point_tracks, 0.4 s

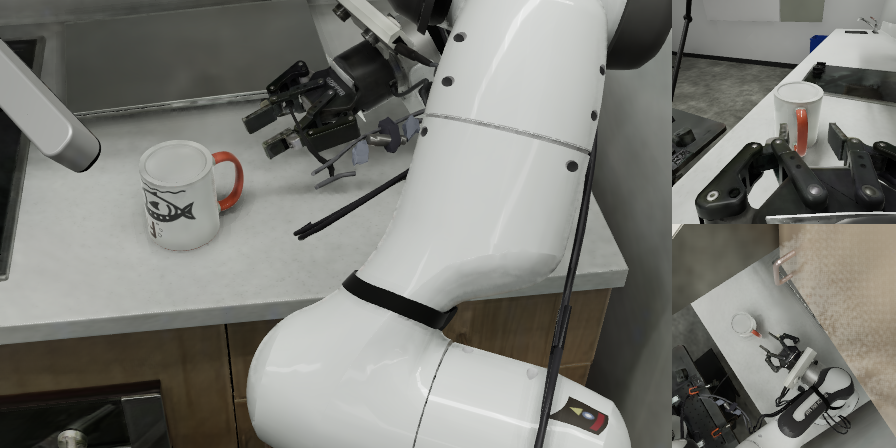R -84 -103 1170, -85 50 -17, -48 -59 65, 45. Camera 990, 0 -74 -67
0: (351.4, 84.1, 1.190)
1: (275.5, 149.9, 1.149)
2: (250.9, 119.7, 1.191)

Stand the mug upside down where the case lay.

0: (353.8, 64.5, 1.173)
1: (276.9, 130.5, 1.131)
2: (251.7, 100.6, 1.173)
